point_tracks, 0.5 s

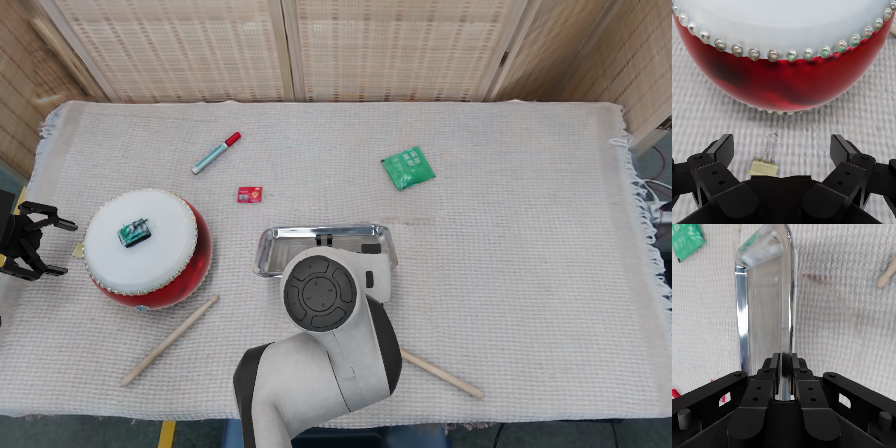R -16 82 725, 0 5 100, 4 100 -5, 9. L -537 51 855, 58 31 75, 3 91 -40, 85. Camera 871, -1 -39 -92
0: (324.8, 277.5, 0.606)
1: (326.0, 263.8, 0.726)
2: (326.7, 280.9, 0.725)
10: (-2.6, 231.4, 0.765)
11: (62.0, 274.5, 0.834)
12: (73.5, 225.2, 0.876)

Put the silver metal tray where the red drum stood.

0: (301.4, 289.1, 0.655)
1: (303.2, 277.4, 0.775)
2: (304.7, 288.4, 0.774)
